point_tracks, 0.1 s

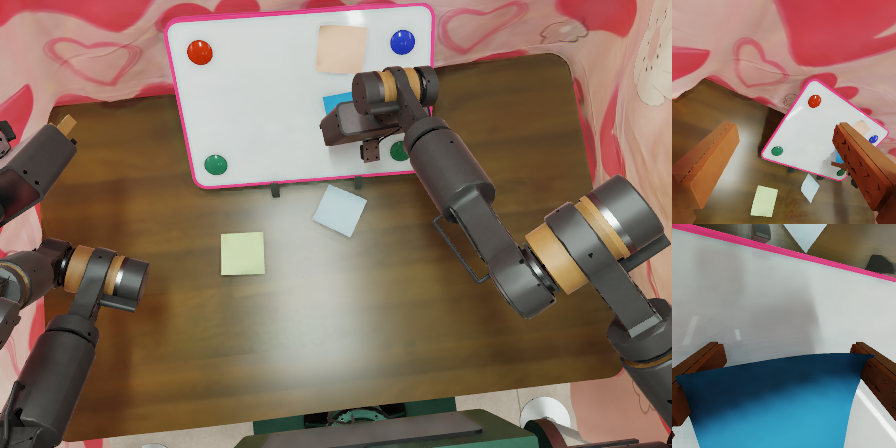R 26 -149 1063, -30 8 95, -93 21 -31, 69. L -351 -109 791, 11 -63 77, 82 -38 -43, 53. Camera 1132, 0 -17 -98
0: (377.8, 116.8, 0.949)
1: (376.3, 129.6, 1.077)
2: (326.5, 138.4, 1.050)
10: (1.0, 193.0, 0.698)
11: (70.0, 122.2, 0.775)
12: (33.0, 148.4, 0.807)

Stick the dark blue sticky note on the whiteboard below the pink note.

0: (378.0, 116.7, 0.949)
1: (373.7, 130.0, 1.075)
2: (329.7, 137.8, 1.051)
10: (1.1, 192.9, 0.698)
11: (69.9, 122.3, 0.776)
12: (33.3, 148.3, 0.807)
